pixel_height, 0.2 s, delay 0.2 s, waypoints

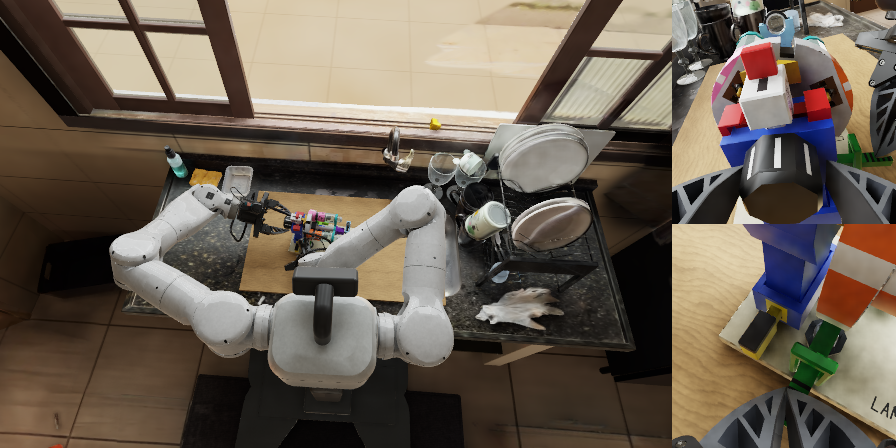R -86 1158 488, -19 81 55, 95 0 32, 0. L -145 1092 585, 92 38 -9, -17 20 -96, 56. Camera 1209, 1 88 47, 100 -1 0

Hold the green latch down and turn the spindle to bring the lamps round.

R306258050499499500500 L288222118490500502444
